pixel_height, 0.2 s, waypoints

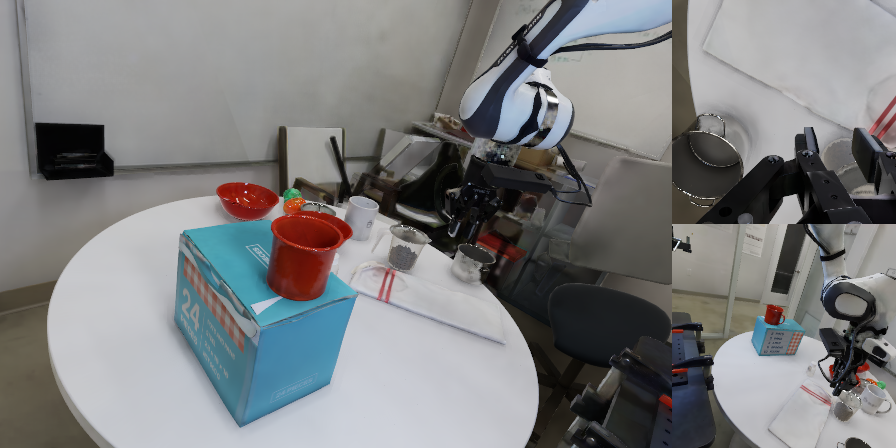R 347 306 777, -1 100 1, -97 -1 -23, 32. Camera 464, 10 41 91, 97 -23 0

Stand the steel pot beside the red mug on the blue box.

R461234136498497499501
